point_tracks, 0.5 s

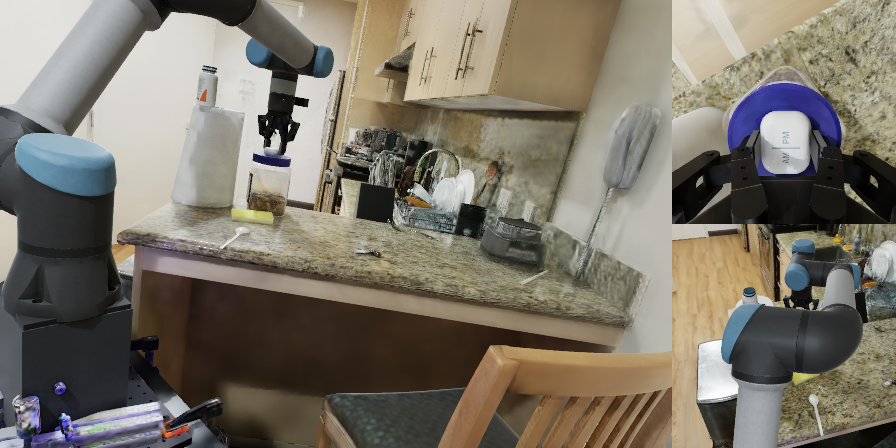R -182 -227 1308, -18 95 25, 88 27 -40, 42. Camera 342, 18 -95 -25
0: (280.6, 106.5, 1.278)
1: (266.1, 145.5, 1.320)
2: (283.4, 149.7, 1.295)

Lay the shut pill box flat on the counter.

0: (298.2, 98.7, 1.257)
1: (288.6, 139.9, 1.292)
2: (294.9, 141.3, 1.283)
